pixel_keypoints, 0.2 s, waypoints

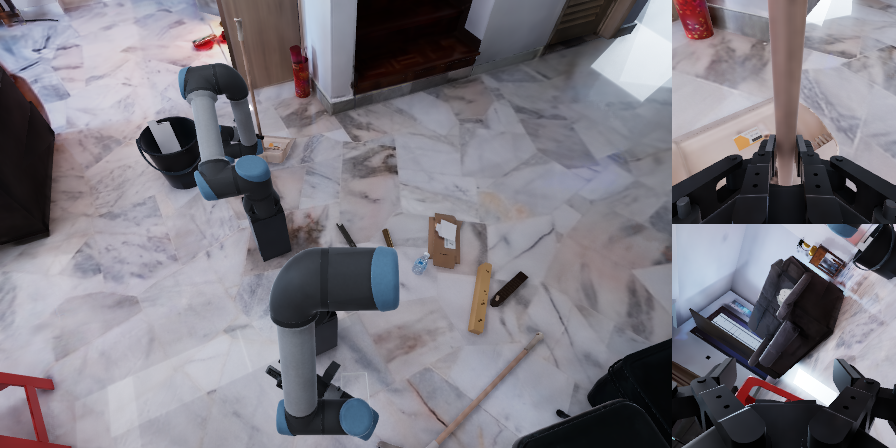R -166 386 985, -86 -45 23, 21 9 97, 85. L -413 -471 1931, 60 -12 79, 72 52 -46, 17. Camera 1451, 0 -60 -80

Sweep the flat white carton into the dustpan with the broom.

R477745500432719496448700504 L406367500429375494419365506
